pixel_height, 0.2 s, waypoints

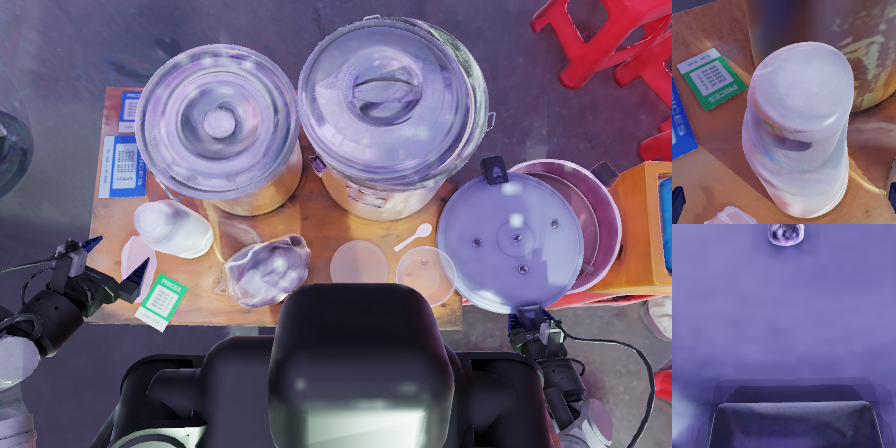R 453 1151 11, -16 45 88, 99 1 17, 54. L -416 905 113, 33 59 74, 91 0 -41, 103. Camera 1151, 0 98 18, 100 0 0

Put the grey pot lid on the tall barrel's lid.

R543306049510500500459
